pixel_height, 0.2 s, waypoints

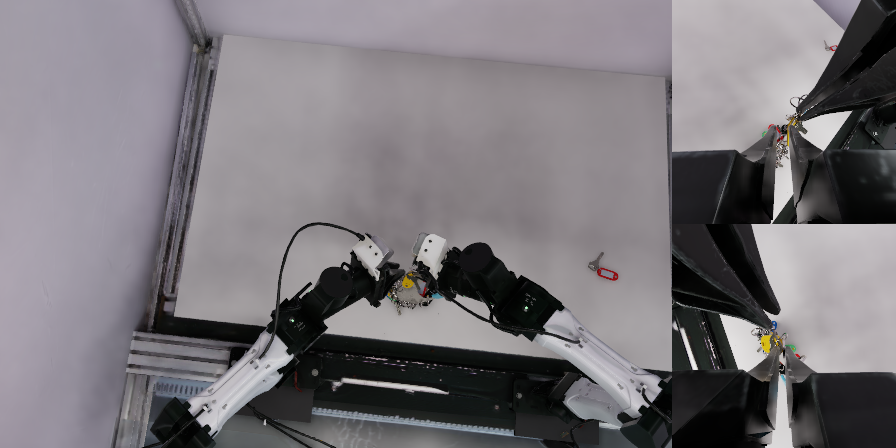R 160 1155 183, -73 60 34, 43 0 90, 1. L 113 1152 187, 81 29 51, 58 -32 -75, 9. Camera 1369, 0 97 23, 100 0 0

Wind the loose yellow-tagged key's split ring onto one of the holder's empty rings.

R420271216501499500499 L397270213499501500501
